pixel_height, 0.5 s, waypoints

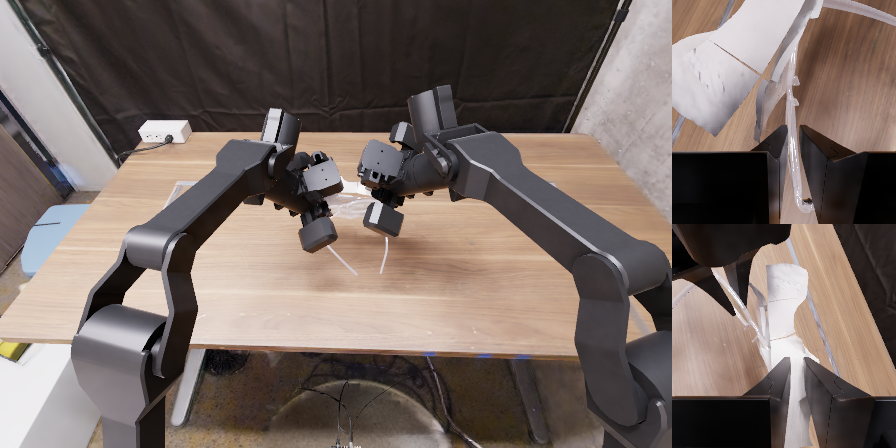R 58 399 469, -49 66 57, 32 -48 82, 7. L -28 462 467, 47 79 39, 29 28 -91, 6. Camera 607, -1 73 68, 100 2 0

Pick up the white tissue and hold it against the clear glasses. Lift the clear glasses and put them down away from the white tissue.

R372183214500500500494 L327212145500500500494
